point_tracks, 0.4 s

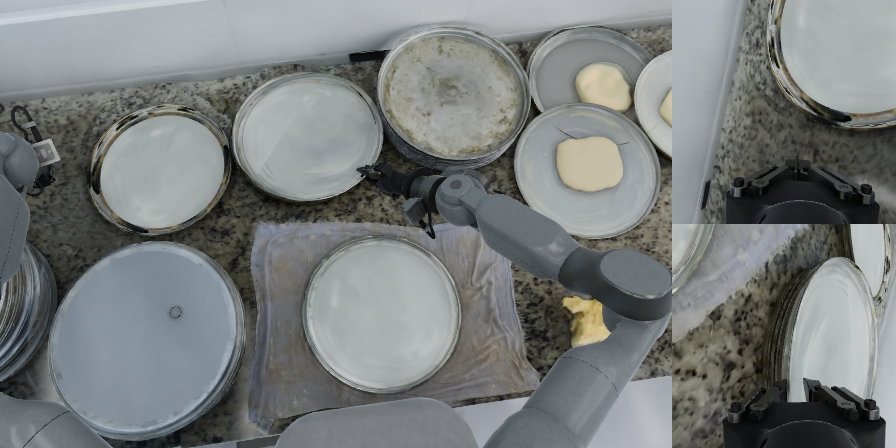R 61 -118 1329, -58 -23 78, -51 -64 -57, 21. L -611 -129 1230, -19 -12 97, 35 92 18, 0. Camera 1284, 0 -33 -95
0: (396.6, 181.9, 1.235)
1: (366.4, 179.0, 1.340)
2: (357.8, 166.8, 1.317)
10: (32.8, 165.0, 1.113)
11: (52.9, 168.2, 1.232)
12: (48.8, 159.4, 1.229)

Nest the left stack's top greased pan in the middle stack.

0: (404.5, 184.4, 1.216)
1: (373.1, 181.0, 1.321)
2: (364.9, 169.2, 1.299)
10: (32.8, 165.0, 1.114)
11: (52.9, 168.3, 1.232)
12: (48.7, 159.5, 1.229)
